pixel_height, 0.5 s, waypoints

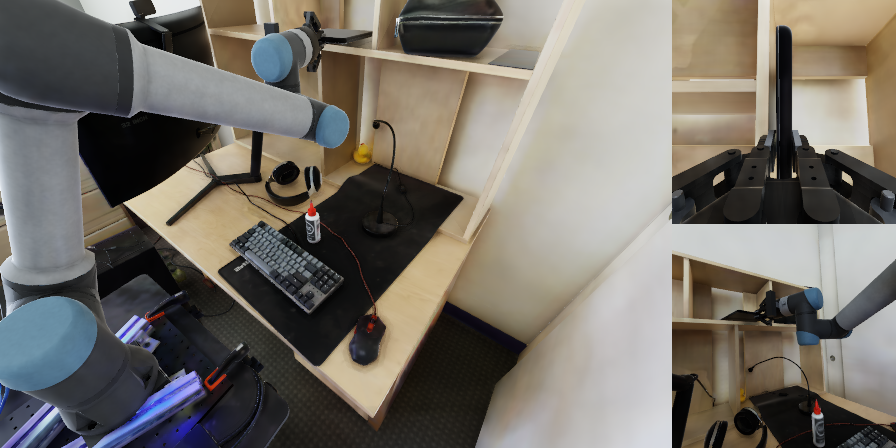R -43 110 881, 29 1 96, 1 -100 1, 13. Camera 620, 0 66 75, 100 0 0

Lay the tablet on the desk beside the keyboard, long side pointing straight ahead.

R274054506499501501487
